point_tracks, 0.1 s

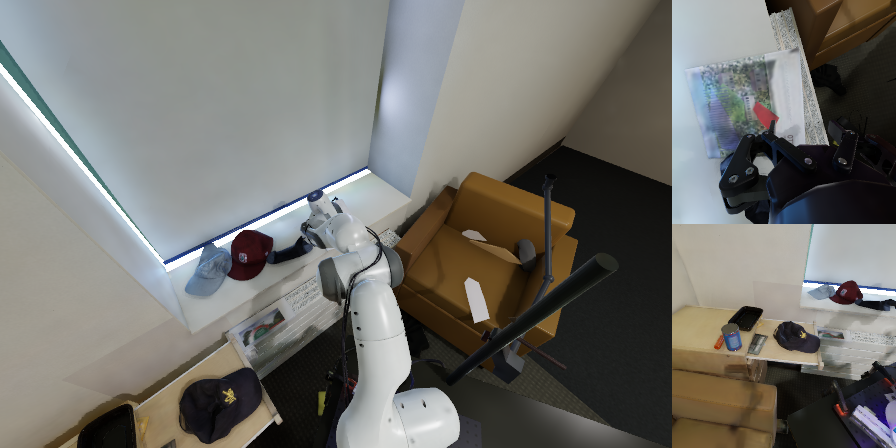R 15 69 1285, 28 52 80, 38 71 -59, 89. Camera 1034, 0 -69 -73
0: (331.9, 225.3, 1.188)
1: (334.9, 229.9, 1.317)
2: (343.4, 246.2, 1.252)

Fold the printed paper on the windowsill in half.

0: (332.2, 223.4, 1.198)
1: (334.8, 227.7, 1.328)
2: (344.0, 243.6, 1.265)
